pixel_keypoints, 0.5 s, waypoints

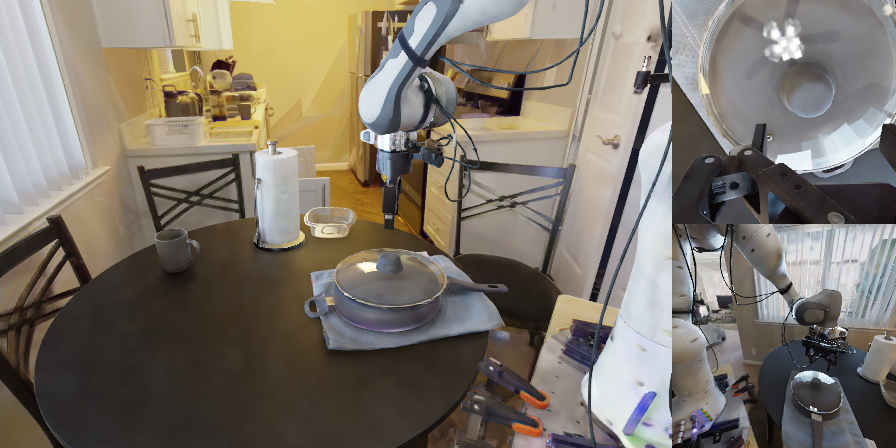R 126 -7 895, 1 92 39, -23 39 -89, 82. Camera 568, -2 -92 -39

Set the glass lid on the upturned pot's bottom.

done
